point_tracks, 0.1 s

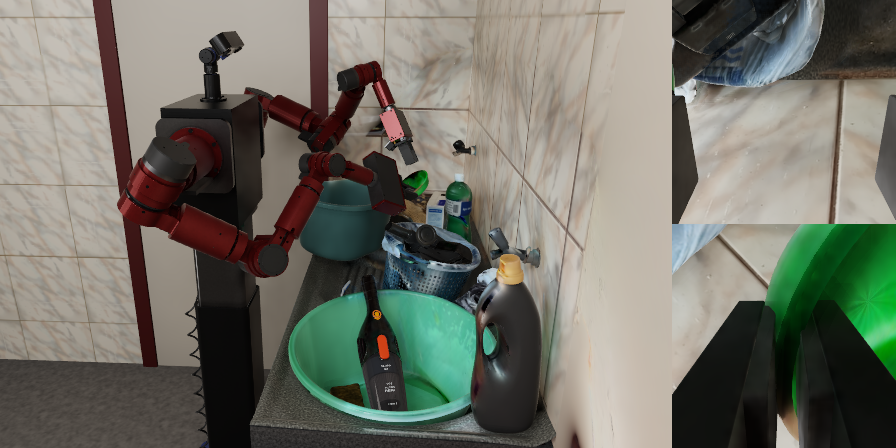R 199 -81 1490, 74 21 64, -14 -88 45, 5. L 216 -187 1611, 39 92 2, 29 -14 95, 51. Camera 791, 0 -94 -34
0: (379.8, 182.1, 1.413)
1: (411.6, 197.7, 1.485)
2: (409.7, 189.7, 1.496)
10: (394.8, 120.9, 1.609)
11: (412.8, 159.0, 1.645)
12: (408.9, 159.6, 1.578)

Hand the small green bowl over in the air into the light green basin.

0: (378.2, 183.6, 1.369)
1: (410.3, 200.6, 1.441)
2: (408.7, 194.2, 1.451)
10: (399.4, 122.1, 1.663)
11: (415.4, 159.3, 1.705)
12: (414.1, 159.2, 1.628)
